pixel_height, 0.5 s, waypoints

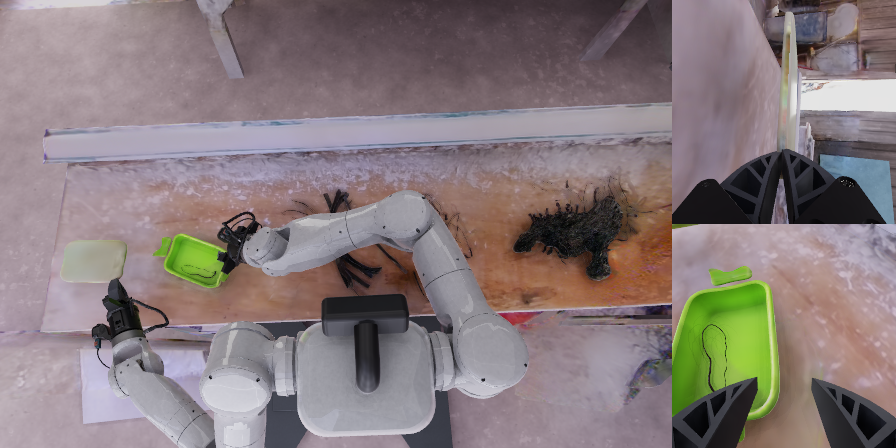R -307 1165 312, -63 73 26, 45 7 89, 42. L -585 1143 214, -44 25 86, -11 -97 22, 8. Camera 1239, -2 95 31, 100 2 0

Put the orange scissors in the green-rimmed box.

R277238048509544499499 L116282096500500500492
